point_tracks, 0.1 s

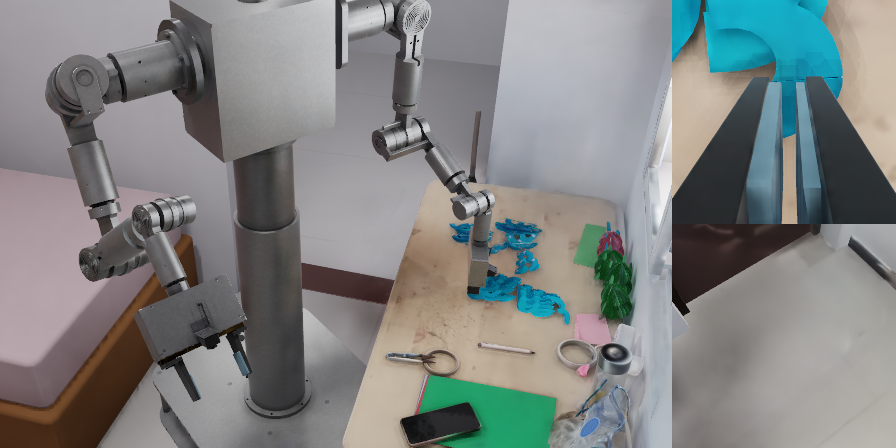R -182 244 1176, 44 89 -10, -79 33 -51, 82. L 368 172 2008, 0 82 57, -14 56 -81, 3. Base. Camera 1307, 0 -83 -56
0: (187.7, 310.4, 1.188)
1: (247.5, 365.7, 1.202)
2: (190.7, 394.2, 1.150)
10: (478.3, 252.3, 1.940)
11: (473.5, 290.9, 1.999)
12: (473.3, 285.5, 2.017)
base: (0.000, 0.000, 0.000)

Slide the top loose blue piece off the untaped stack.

0: (187.7, 310.4, 1.188)
1: (247.5, 365.6, 1.202)
2: (190.7, 394.2, 1.150)
10: (478.2, 253.0, 1.941)
11: (473.4, 291.4, 2.000)
12: (473.3, 286.4, 2.018)
